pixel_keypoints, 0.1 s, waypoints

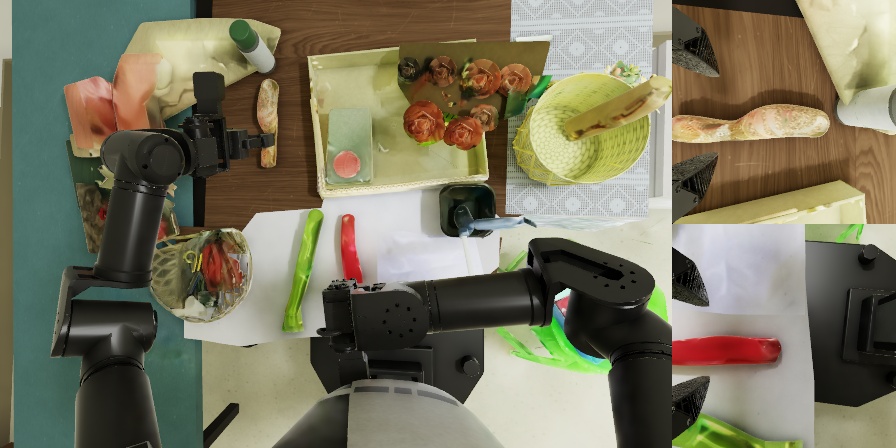R 46 141 833, 14 1 99, -98 12 14, 72. L -194 -202 888, 16 -31 94, 99 6 -15, 76. Camera 934, -15 -2 -99

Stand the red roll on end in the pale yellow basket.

R513614507538596507499602505 L395379500439371499396369501
